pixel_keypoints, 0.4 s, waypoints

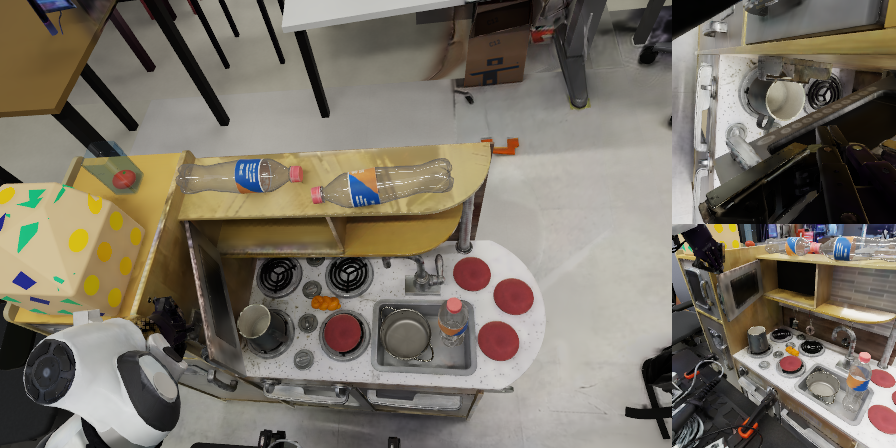R -277 193 834, 10 10 99, -12 -99 11, 0. Camera 1141, -19 -49 -85

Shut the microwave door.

R368639505395630505394619503
